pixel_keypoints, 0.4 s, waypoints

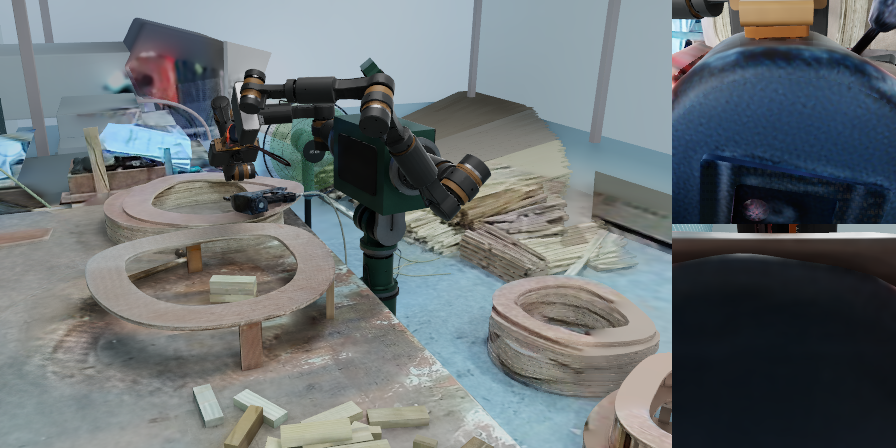R -275 -249 1763, 26 -31 -91, 94 -14 32, 61. L -268 -256 1747, -27 33 90, 21 94 -28, 72. Base. Head -25 40. Camera 841, 0 -94 -34

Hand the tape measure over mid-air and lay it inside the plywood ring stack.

R398395500396369504410367496 L415299451412357454406311455 B500500500
